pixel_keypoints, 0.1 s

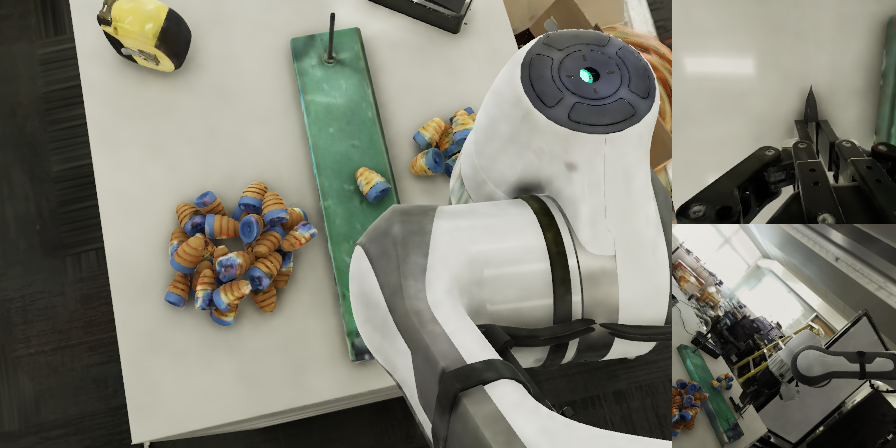R 126 26 702, -1 30 96, -98 18 -6, 13. Camera 700, 0 -26 -97

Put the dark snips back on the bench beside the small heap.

R659488502644535503622543504
